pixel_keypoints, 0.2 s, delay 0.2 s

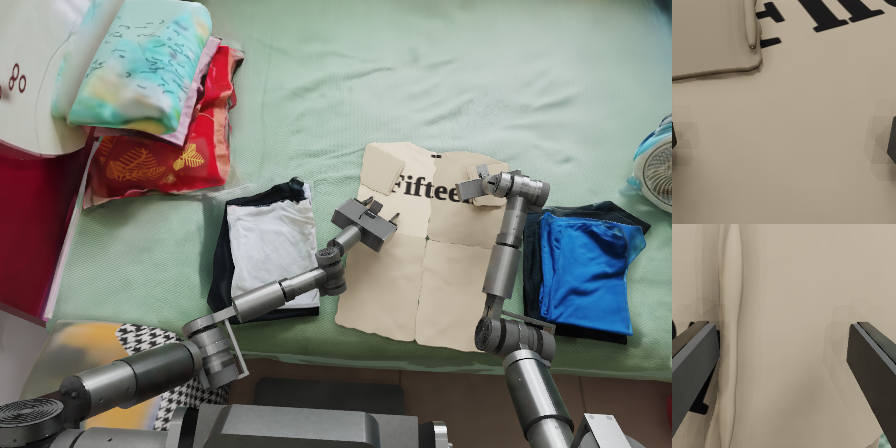R 403 -107 1314, 15 -8 98, 96 -22 -17, 50. L 131 -44 1324, 50 -39 77, 81 53 -26, 80. Camera 1194, -1 -43 -90

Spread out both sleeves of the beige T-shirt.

R658438486637444488666433486 L527501500563492501530462502
